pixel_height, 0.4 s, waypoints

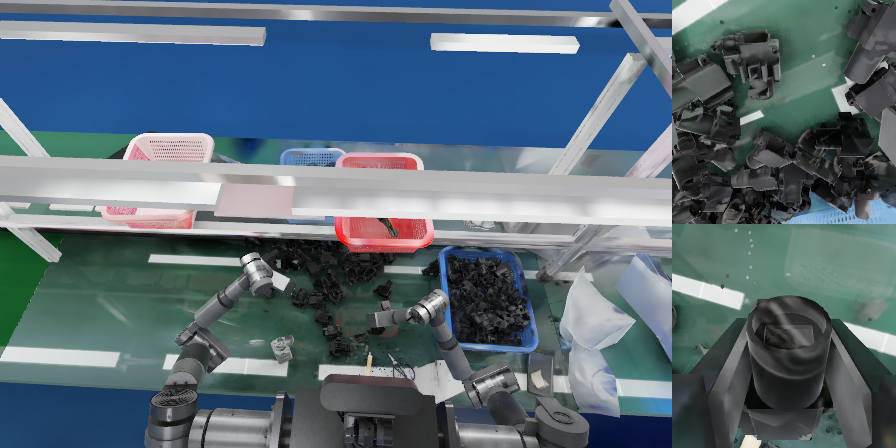R 150 1317 508, -27 91 32, 95 21 22, 24. L -193 1248 598, 15 97 20, -87 3 49, 80. Camera 1424, 0 82 57, 100 0 0

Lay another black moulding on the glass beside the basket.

R404327103453517485487 L281286176500500500501
